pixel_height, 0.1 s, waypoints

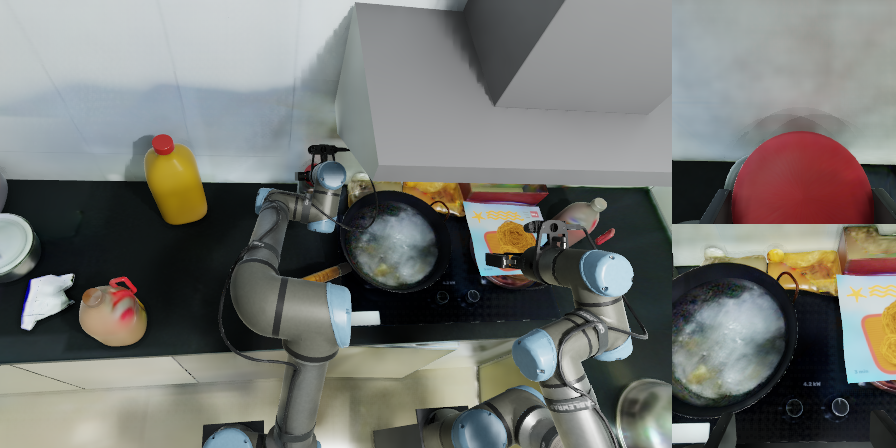R 535 865 406, -6 87 49, 100 2 8, 88. L 103 1161 800, -5 82 56, 99 -1 10, 88. Camera 1292, 13 87 47, 99 -14 0

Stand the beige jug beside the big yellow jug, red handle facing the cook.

L317172154501501500500
